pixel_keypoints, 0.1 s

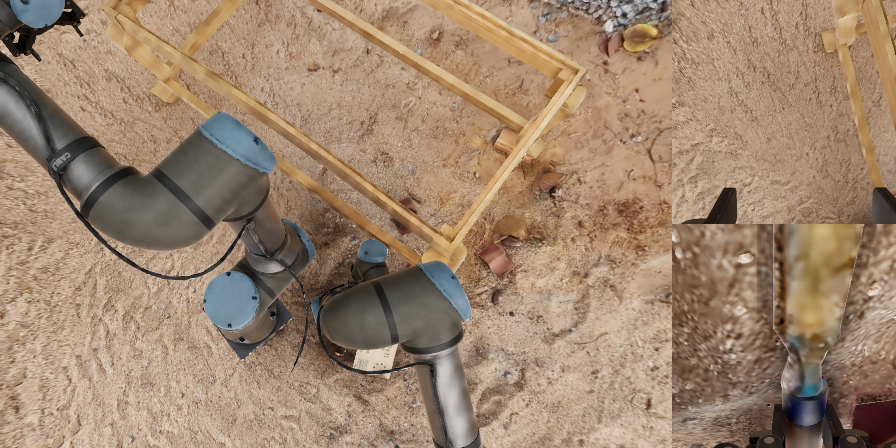R 42 294 1504, -16 72 68, 95 29 -8, 26. L -551 -356 999, -7 20 98, 79 -59 18, 88. Camera 1554, 0 -29 -96

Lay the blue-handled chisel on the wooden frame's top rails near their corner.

R522609496511645496517648497 L194178500248214499203255501
